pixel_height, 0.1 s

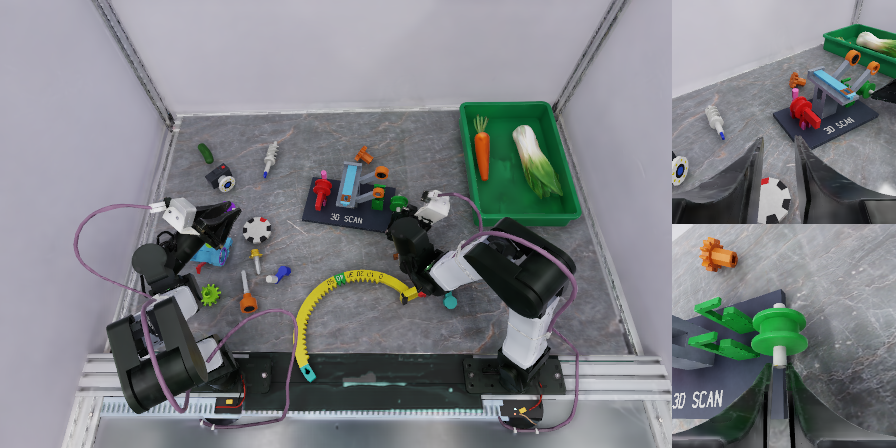R 115 898 515, 4 29 96, 88 45 -17, 9. L -250 744 450, 63 -15 76, 77 -1 -64, 23. Camera 948, -4 88 48, 100 4 0

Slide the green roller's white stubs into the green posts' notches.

R396205072508504505491 L231208204500500500499
